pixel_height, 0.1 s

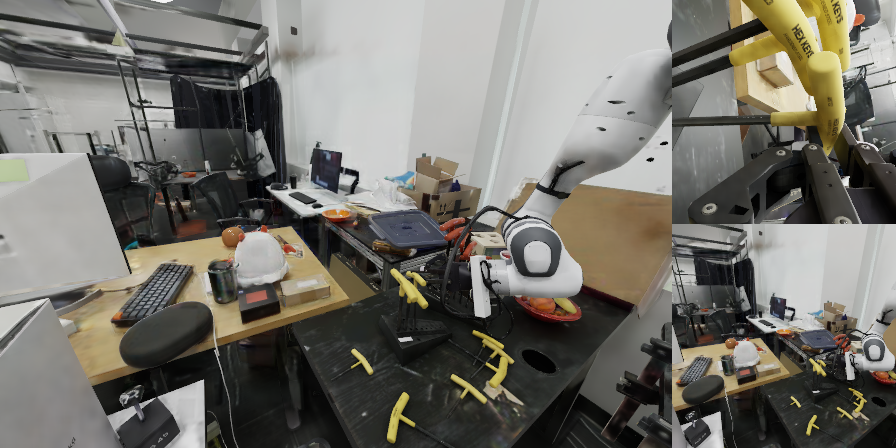R 235 391 610, -86 26 45, -5 -90 44, 17. Camera 569, 0 36 93, 100 -1 0

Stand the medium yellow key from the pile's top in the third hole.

R413276172500500500483
